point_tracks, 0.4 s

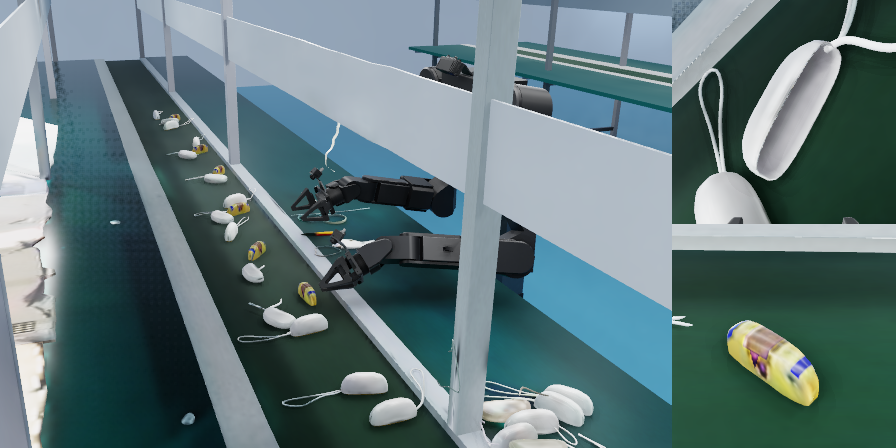R -107 -35 2114, -88 44 -19, -35 -32 88, 99. L -28 149 1712, -86 50 -10, 5 29 96, 30. Camera 808, 0 -94 -34
0: (335.3, 194.8, 2.137)
1: (306.4, 218.5, 2.062)
2: (294.1, 206.4, 2.166)
10: (367.1, 260.5, 1.724)
11: (325.3, 287.6, 1.735)
12: (323.9, 283.4, 1.688)

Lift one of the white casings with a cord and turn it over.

10: (352.9, 263.9, 1.717)
11: (313.4, 294.5, 1.728)
12: (308.5, 286.7, 1.686)
